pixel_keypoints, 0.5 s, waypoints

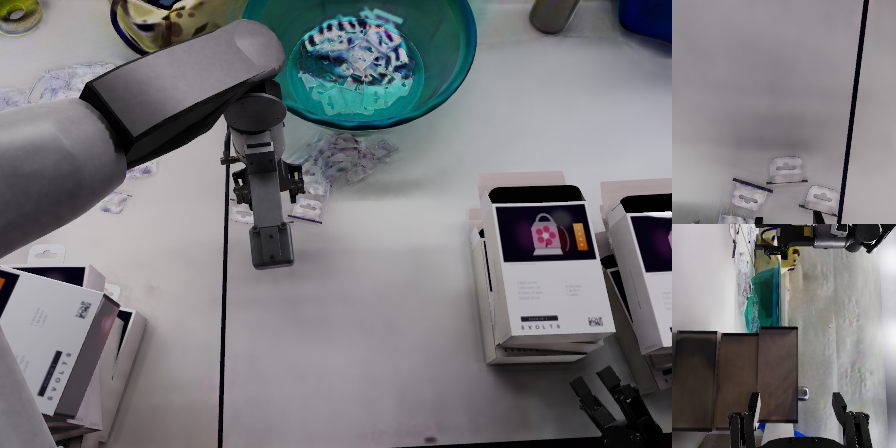R 282 175 644, -48 -81 33, 1 -38 -92, 69. L -87 -35 808, -1 38 93, -99 13 -6, 48. Camera 803, 1 -39 -92

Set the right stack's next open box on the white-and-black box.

R825889520748758525784743522 L429411522
